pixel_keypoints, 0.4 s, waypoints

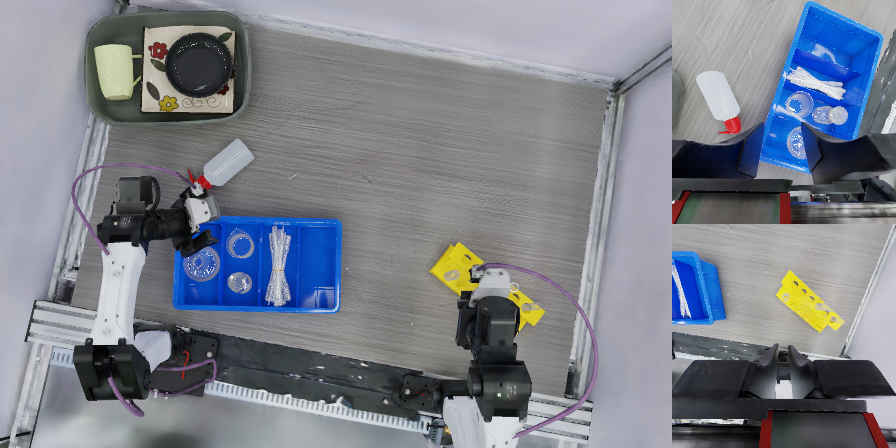R 243 167 1246, 0 -42 91, 100 2 1, 16. L -256 3 1395, 75 -9 65, 30 93 -22, 58. Camera 1526, 1 -12 -99

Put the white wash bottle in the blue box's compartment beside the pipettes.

R645695500621636500643636500 L309476515373479501357428505
